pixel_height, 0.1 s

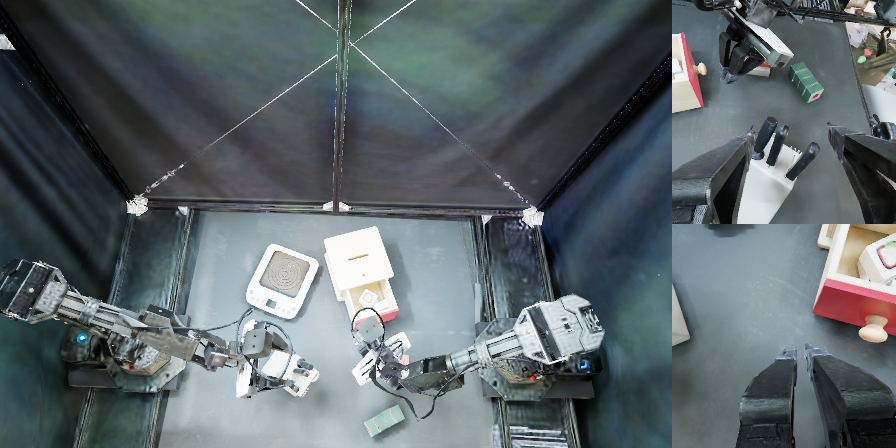R 93 1164 235, -38 78 49, 81 2 58, 4. L -73 1026 158, 85 52 -10, -1 -18 -98, 54. Camera 1254, 2 90 44, 100 -2 0

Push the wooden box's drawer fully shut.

R381346073518526501499 L310389231513498507499
